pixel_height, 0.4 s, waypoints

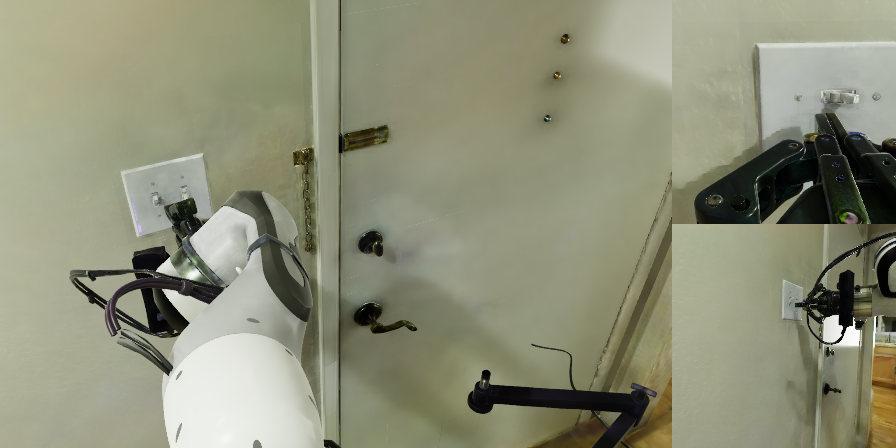R -256 566 781, -53 2 85, 0 -100 3, 0. Camera 1146, 0 60 80, 100 0 0

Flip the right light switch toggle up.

R189216562503496500501
